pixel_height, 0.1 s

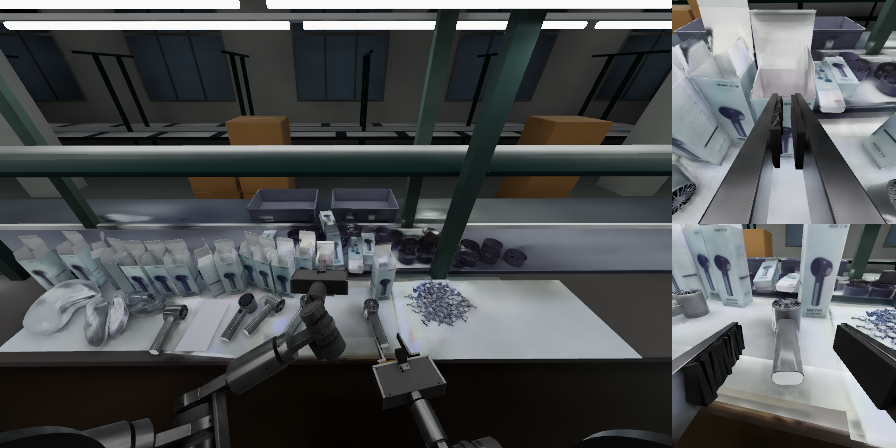R 161 690 393, -18 21 96, 98 0 19, 65. L -42 574 592, 4 42 90, 100 0 -4, 6. Base. Camera 778, 0 55 84, 100 0 0

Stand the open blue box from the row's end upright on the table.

R388340089500500500499 L325262205501500501499
